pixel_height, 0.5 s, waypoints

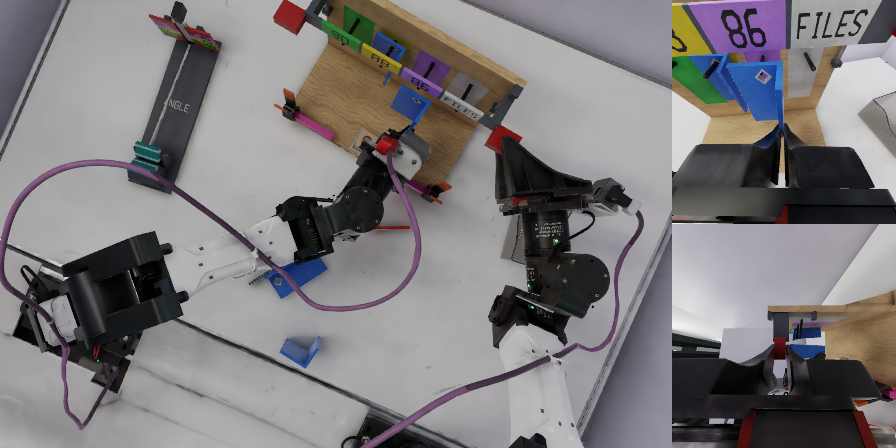R 231 652 123, -8 0 100, -1 100 0, 18. L 109 751 166, 57 15 81, 81 2 -58, 5. Camera 865, 0 100 3, 100 0 0

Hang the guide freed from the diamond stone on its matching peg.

R510147212500500500501 L407129107499499498495
